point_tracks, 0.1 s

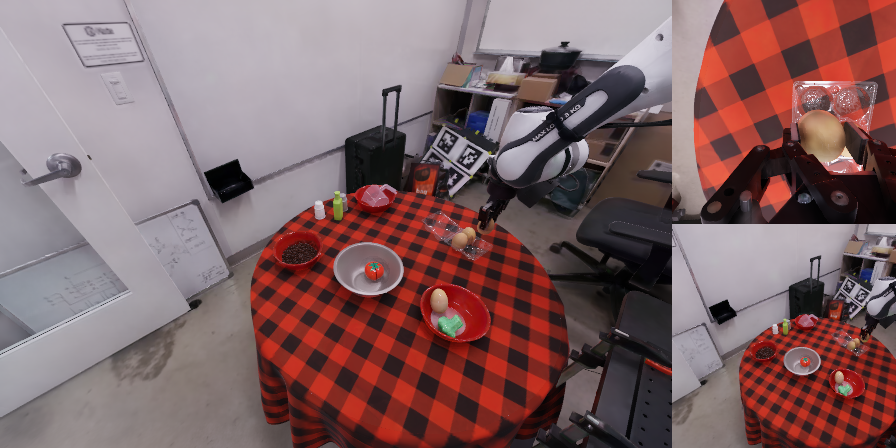R 468 0 817, 6 76 64, -82 41 -41, 43. Camera 644, -5 -78 -63
0: (500.5, 191.4, 0.740)
1: (493.0, 220.0, 0.830)
2: (481.2, 228.3, 0.804)

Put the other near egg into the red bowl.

0: (506.4, 187.6, 0.714)
1: (494.4, 221.0, 0.794)
2: (490.1, 223.9, 0.784)
